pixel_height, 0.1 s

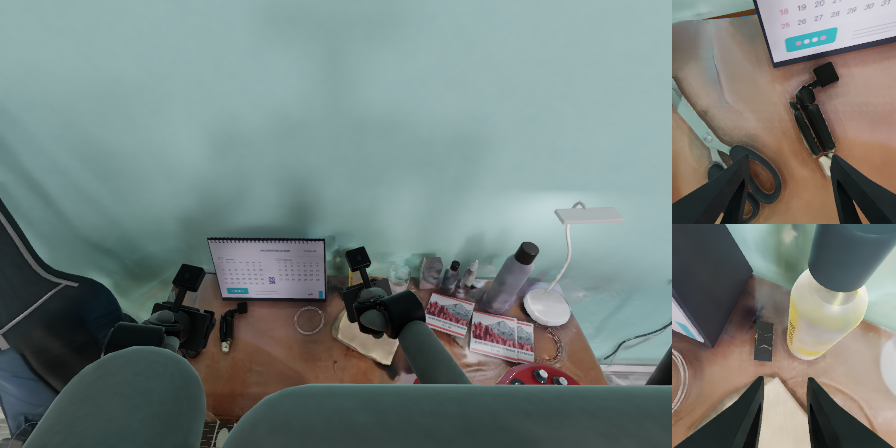R 48 662 413, -23 75 62, 94 -1 35, 26. L -274 617 324, 6 82 56, 98 6 -21, 51. Base. Camera 714, 0 72 69, 100 0 0

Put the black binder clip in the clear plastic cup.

R350293048501501502499 L198321103496511499501 B500500500
